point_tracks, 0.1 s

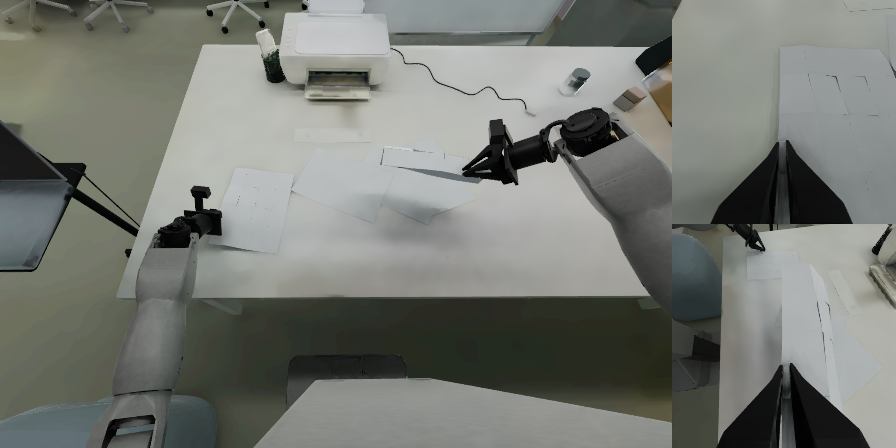R 313 -125 647, -70 19 69, 19 -88 44, 9. L -369 -30 854, 6 -32 95, 99 10 -3, 9. Base. Head 0 63. Camera 786, 1 -45 -89
0: (528.7, 152.3, 0.564)
1: (468.7, 176.1, 0.640)
2: (468.4, 166.4, 0.653)
10: (196.8, 226.9, 0.740)
11: (222.1, 214.7, 0.853)
12: (213.1, 213.8, 0.854)
base: (0.000, 0.000, 0.000)
head: (0.000, 1.103)

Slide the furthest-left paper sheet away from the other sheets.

0: (528.5, 152.3, 0.564)
1: (468.5, 174.7, 0.642)
2: (468.3, 168.0, 0.651)
10: (193.7, 229.2, 0.740)
11: (216.3, 216.3, 0.853)
12: (209.8, 216.1, 0.853)
base: (0.000, 0.000, 0.001)
